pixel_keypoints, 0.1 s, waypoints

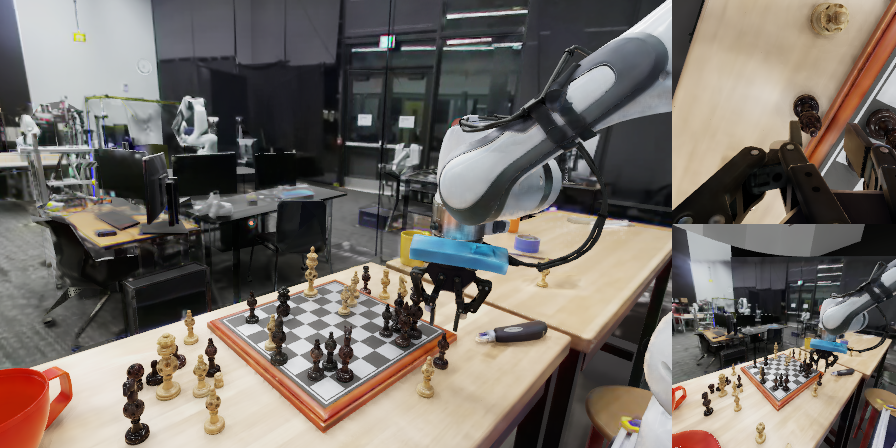R 194 175 657, -5 97 25, -92 -14 37, 34. Camera 419, 4 -97 -25

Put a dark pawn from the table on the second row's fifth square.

R616551513623649512592639512
